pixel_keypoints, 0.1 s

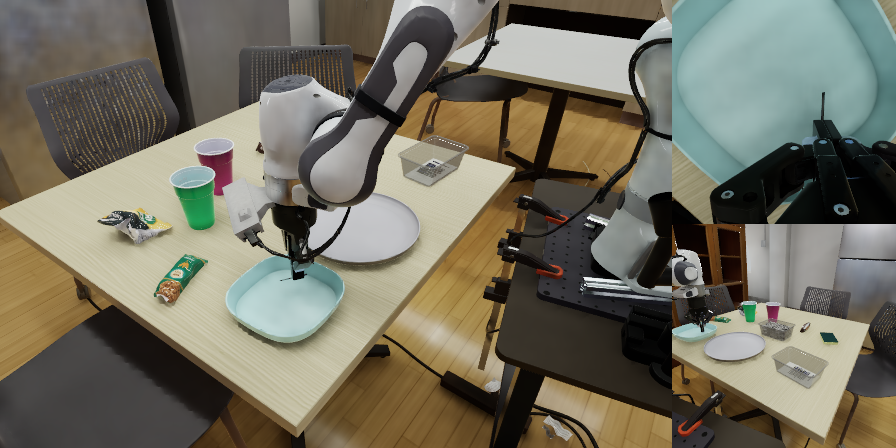R -69 86 824, -1 81 58, -34 -55 76, 3. Camera 583, -1 -82 -58

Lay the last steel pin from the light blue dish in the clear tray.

R459474479465563482461554478
